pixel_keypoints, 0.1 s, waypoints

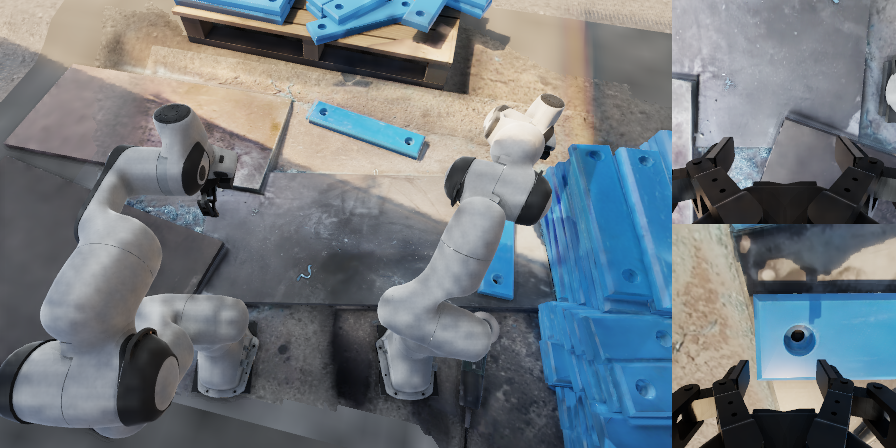R 622 -204 1308, 1 45 89, -24 87 -43, 58. L -325 -66 982, -2 46 89, -4 89 -46, 85. Camera 1160, 2 -45 -89

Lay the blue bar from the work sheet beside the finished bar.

R683385519669402519668430515
